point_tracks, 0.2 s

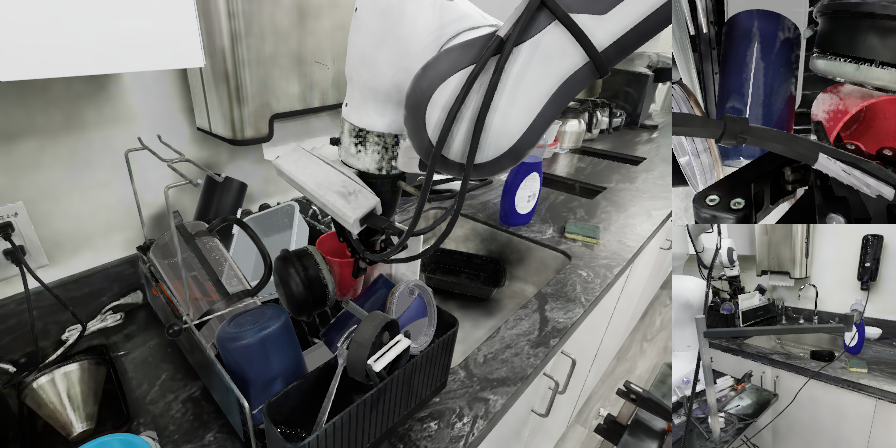R 31 60 541, -9 81 58, -63 -50 60, 4. Camera 640, -2 -89 -46
0: (369.8, 193.9, 0.471)
1: (363.8, 272.2, 0.533)
2: (352.5, 262.5, 0.548)

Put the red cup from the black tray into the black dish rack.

0: (372.7, 196.2, 0.471)
1: (362.5, 272.6, 0.536)
2: (352.9, 264.1, 0.548)
